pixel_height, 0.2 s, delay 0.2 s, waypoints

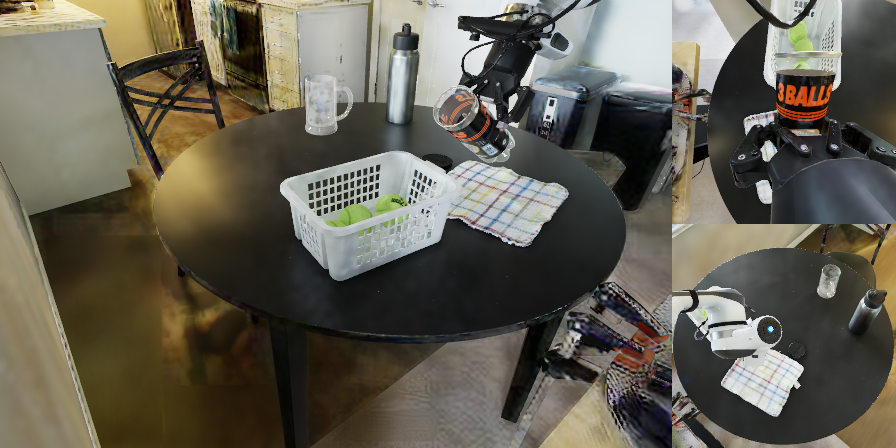R 260 291 739, -37 88 -29, -60 2 80, 71. Camera 461, 0 56 83, 100 0 0

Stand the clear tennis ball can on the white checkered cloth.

R488129170477496532460
